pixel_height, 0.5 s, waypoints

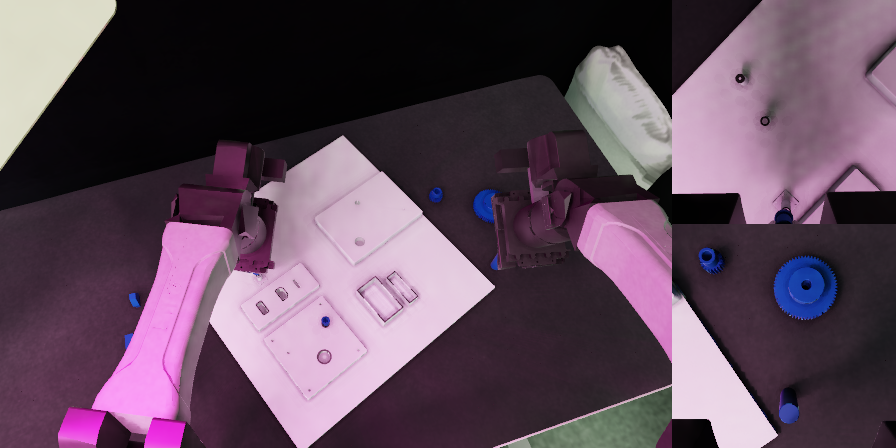R 262 685 297, -2 94 34, 100 0 7, 34. L -123 703 297, 4 94 34, 99 0 -12, 10. Camera 757, 0 88 47, 100 0 0

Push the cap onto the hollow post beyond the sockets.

R503257042499500500499 L255270053500498499490
